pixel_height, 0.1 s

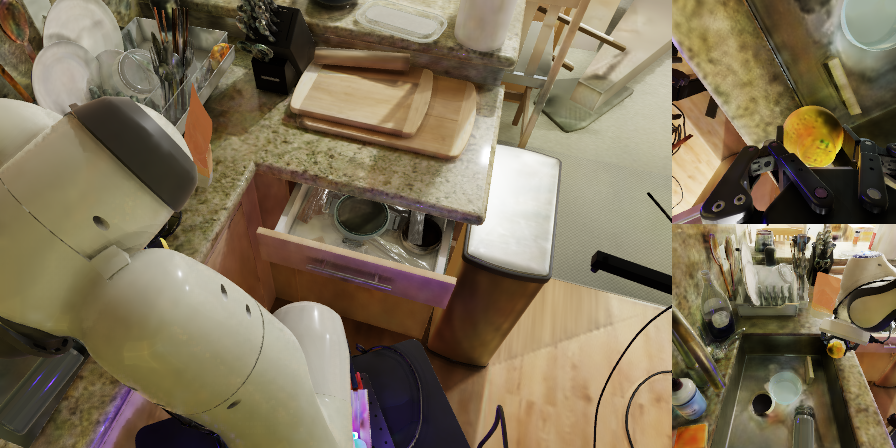R -379 820 551, 1 100 -1, -70 1 72, 66. Camera 1003, 1 80 61, 100 -1 0

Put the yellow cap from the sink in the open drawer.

R173240190501492501460
